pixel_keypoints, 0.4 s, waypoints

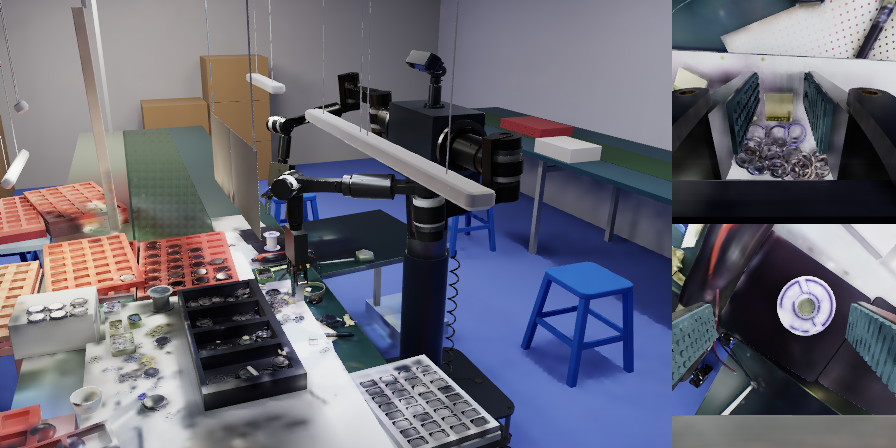R -226 -29 2277, -12 98 16, -85 -18 50, 82. L -113 206 1746, 0 94 35, 36 32 -87, 31. Camera 896, 0 -94 -34

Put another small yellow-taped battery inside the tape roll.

R445443500453492499430486501 L461553502463613505459604500
